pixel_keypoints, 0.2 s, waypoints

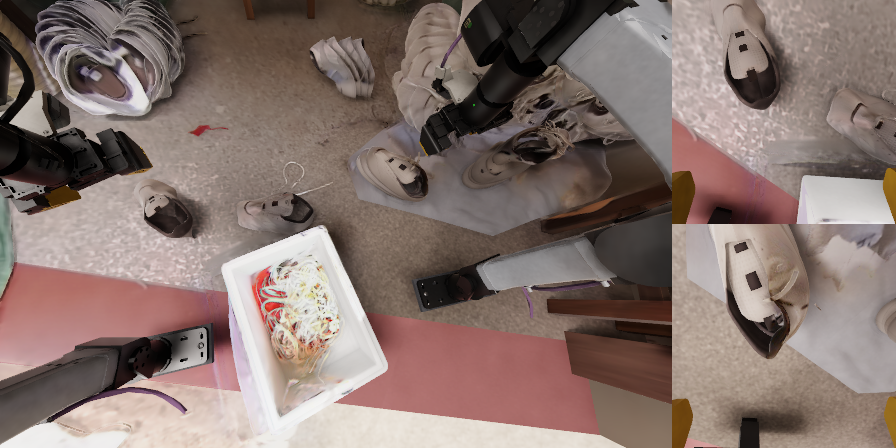R 244 -183 463, 1 15 99, 91 -42 5, 93. L -367 -72 347, -20 3 98, 86 -47 19, 93. Camera 669, 10 -31 -95

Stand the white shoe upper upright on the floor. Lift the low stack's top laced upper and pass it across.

R593339691567414643607375615 L276395750348406671302472666
